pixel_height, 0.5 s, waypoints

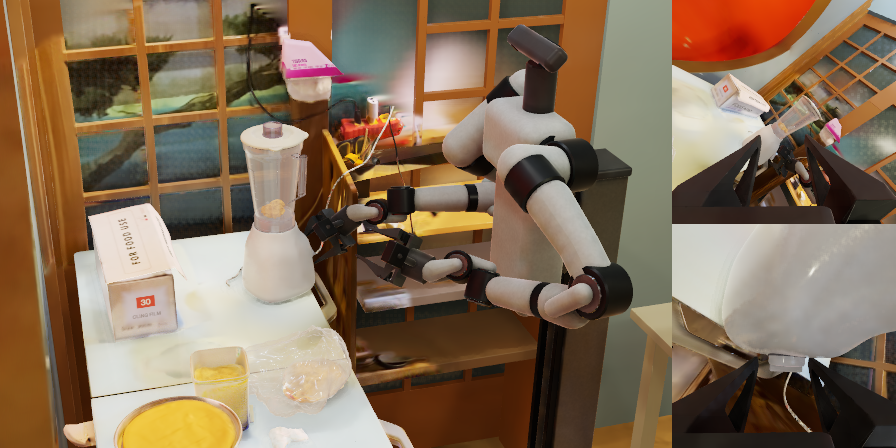R -59 1128 2175, -74 68 4, -58 -65 49, 61. L 61 930 1818, -85 -17 50, 41 -80 43, 55. Camera 1203, 0 44 90, 100 0 0

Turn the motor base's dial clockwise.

R323245092514490517502 L368246269499500499501
